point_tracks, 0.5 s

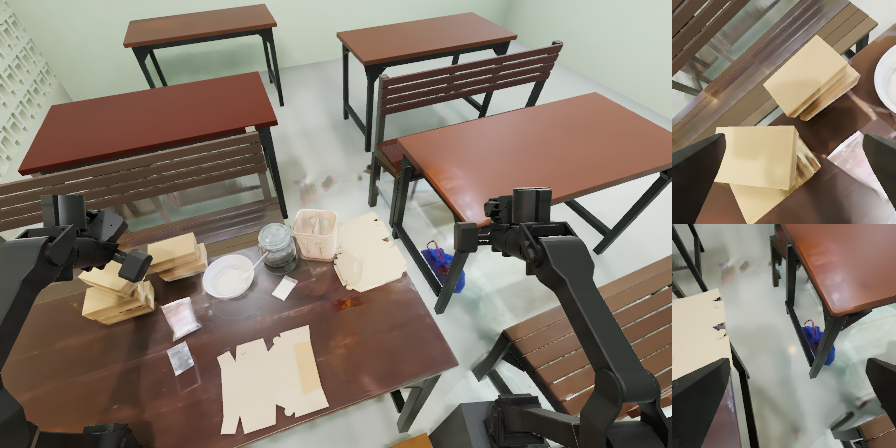R 339 16 748, -2 -14 99, 100 -4 1, 86. L -492 62 749, -11 5 99, 90 42 8, 86. Camera 854, -3 -67 -75
0: (513.4, 240.9, 0.630)
1: (461.3, 232.0, 0.748)
2: (507.5, 229.9, 0.749)
10: (87.1, 253.2, 0.630)
11: (142.8, 260.6, 0.753)
12: (98.4, 241.5, 0.745)

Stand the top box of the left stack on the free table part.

10: (88.7, 242.3, 0.664)
11: (127.3, 269.4, 0.775)
12: (101.8, 234.0, 0.782)
